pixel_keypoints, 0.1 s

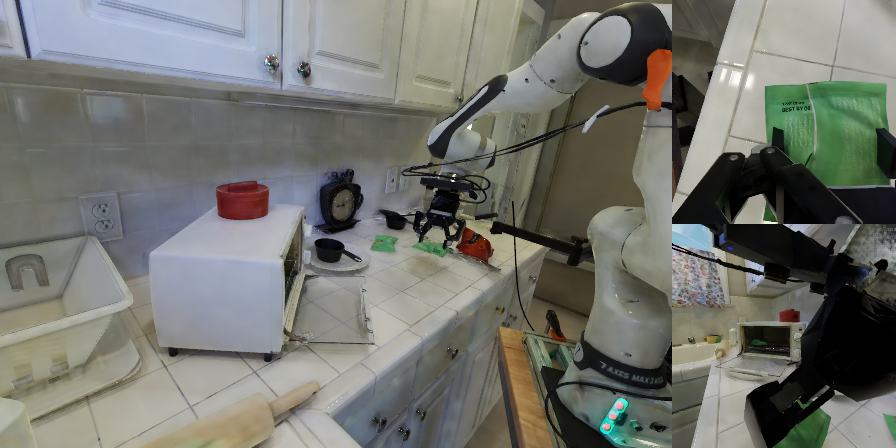R 266 67 911, -35 91 -21, -84 -20 51, 63. Camera 435, 6 -95 -31

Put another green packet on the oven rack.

R600478467589537472574530456
